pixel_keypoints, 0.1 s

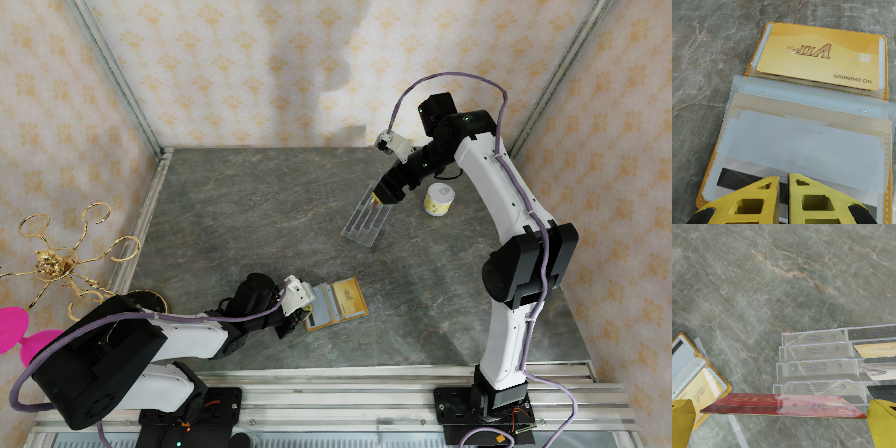R 110 -88 796, -59 31 75, 49 -60 64, 84. L -67 197 844, 67 1 74, 49 73 -47, 0. Camera 829, 2 -56 -83

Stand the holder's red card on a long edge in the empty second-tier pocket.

R583410543539461552553422535 L431639504472632508467623508
